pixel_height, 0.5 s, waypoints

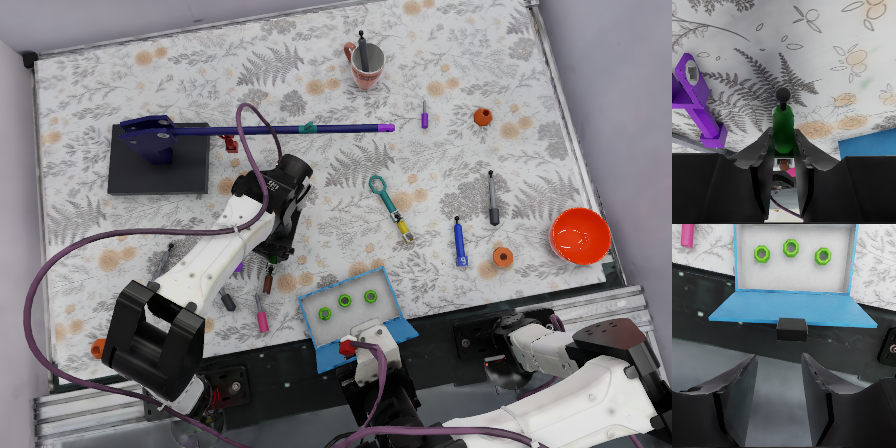R 49 685 -102, -25 82 52, 92 3 39, 37. L -122 849 99, -4 100 -8, 97 2 -23, 15. Camera 883, 0 98 18, 100 0 0

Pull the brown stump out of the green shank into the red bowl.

R331332239530455544499 L281241086531504486485
